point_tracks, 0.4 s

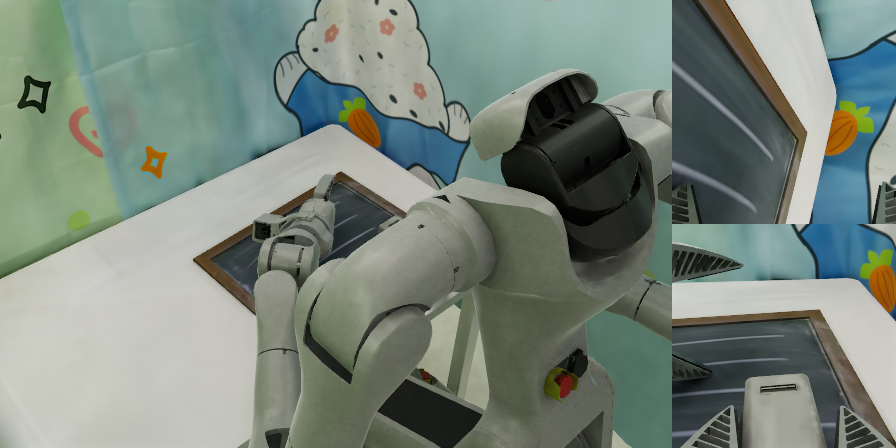R 133 18 1309, -52 -13 84, 81 -39 44, 64. L -17 -29 1363, 17 -27 95, 8 -96 -28, 118. Camera 961, 0 -74 -67
0: (448.2, 243.5, 1.207)
1: (389.0, 242.4, 1.290)
2: (423.4, 224.6, 1.327)
10: (315.1, 225.4, 1.249)
11: (329.9, 174.7, 1.344)
12: (324.5, 242.4, 1.382)

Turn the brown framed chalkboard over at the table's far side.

0: (448.2, 243.6, 1.207)
1: (394.9, 239.4, 1.296)
2: (417.9, 227.6, 1.321)
10: (310.6, 250.1, 1.208)
11: (316.8, 195.7, 1.305)
12: (315.2, 266.0, 1.342)
